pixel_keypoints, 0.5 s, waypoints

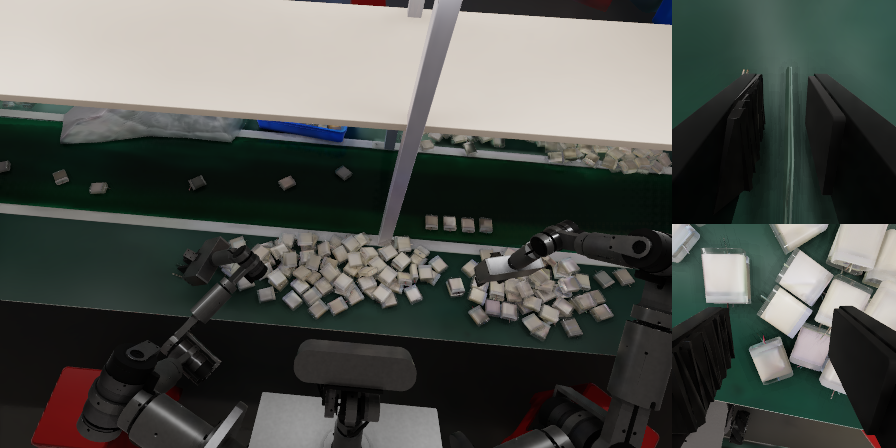R 436 158 1160, -4 38 92, 99 -13 10, 51. L -474 131 1290, -74 17 65, 32 -75 57, 22. Camera 1179, 2 -56 -83

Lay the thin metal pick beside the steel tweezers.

R670565500641585500663580500 L366539456352533467339562451
